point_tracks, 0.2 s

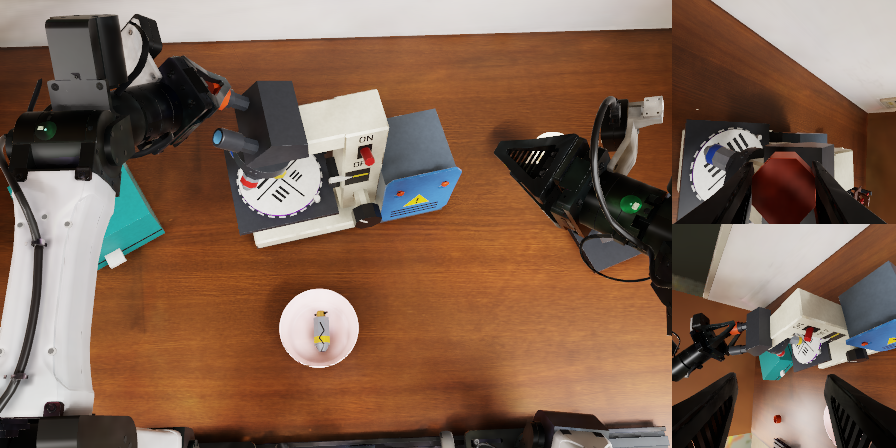R 189 -65 587, -69 -44 58, 51 28 81, 57. L -151 -156 674, 42 -36 83, 72 -43 -55, 38. Camera 888, 1 -37 -93
0: (629.2, 210.7, 0.517)
1: (506.3, 148.2, 0.556)
2: (524.8, 175.4, 0.619)
10: (140.1, 114.1, 0.574)
11: (225.7, 81.0, 0.658)
12: (197.3, 107.5, 0.690)

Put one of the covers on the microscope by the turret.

0: (629.4, 210.4, 0.517)
1: (506.3, 148.1, 0.556)
2: (524.8, 175.5, 0.619)
10: (144.5, 115.5, 0.581)
11: (235.0, 80.8, 0.659)
12: (201.8, 112.3, 0.699)
